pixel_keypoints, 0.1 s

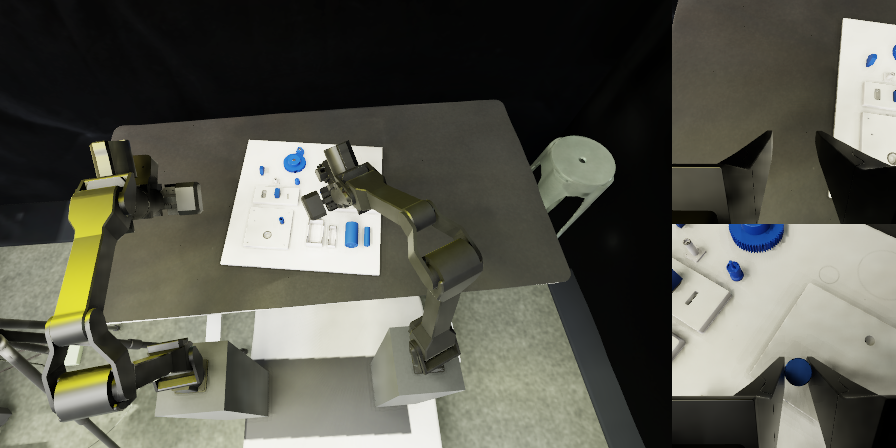R -4 -73 963, -25 -3 97, 88 -41 22, 13. L -356 -51 801, -4 -12 99, 100 -8 3, 32. Camera 865, 0 -47 -88

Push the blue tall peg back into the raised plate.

R512455503494460505502456502 L305469500343463500321465500
